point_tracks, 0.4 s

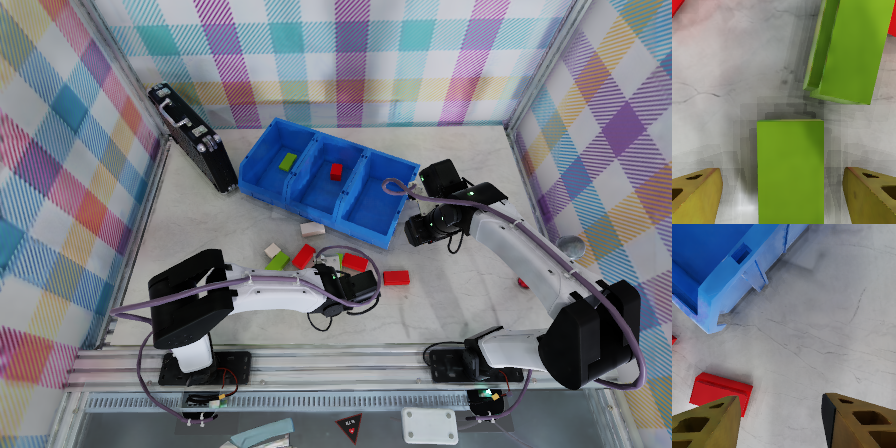R 204 18 807, -9 21 97, 94 -31 16, 44. L -19 176 859, -5 13 99, 100 -8 6, 63. Camera 852, -1 -50 -87
0: (443.5, 220.7, 0.690)
1: (410.9, 236.1, 0.802)
2: (435.3, 227.5, 0.812)
10: (329.8, 299.2, 0.740)
11: (344.9, 293.4, 0.861)
12: (311.7, 296.3, 0.857)

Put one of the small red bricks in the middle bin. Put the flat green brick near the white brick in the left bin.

0: (443.5, 220.6, 0.690)
1: (410.9, 236.1, 0.802)
2: (435.3, 227.5, 0.812)
10: (330.5, 299.1, 0.743)
11: (344.9, 293.5, 0.864)
12: (314.2, 296.6, 0.860)
